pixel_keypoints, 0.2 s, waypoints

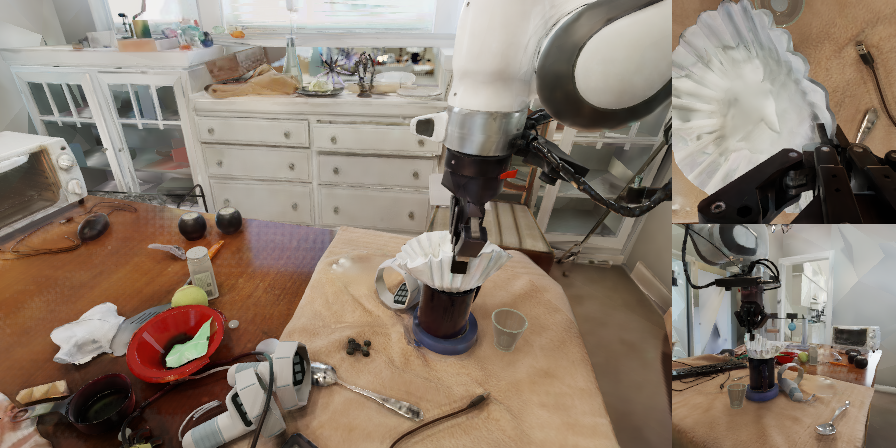R 173 56 526, 1 88 47, -14 47 -87, 6. Camera 507, -1 -86 -51

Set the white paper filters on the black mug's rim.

R638443499622556493625567502
